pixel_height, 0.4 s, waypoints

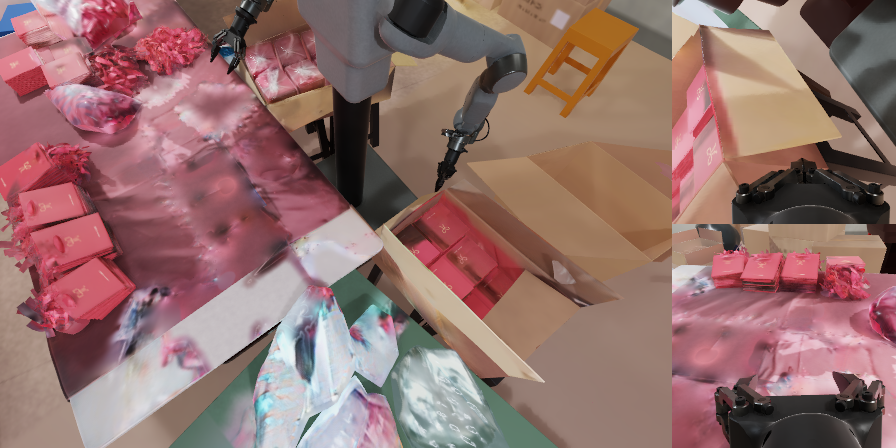R -412 792 979, -56 56 -61, -74 0 67, 89. L 370 1166 704, -34 68 -65, -14 64 75, 0. Camera 1284, -2 90 44, 100 2 0

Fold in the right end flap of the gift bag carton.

L435192112500499500500
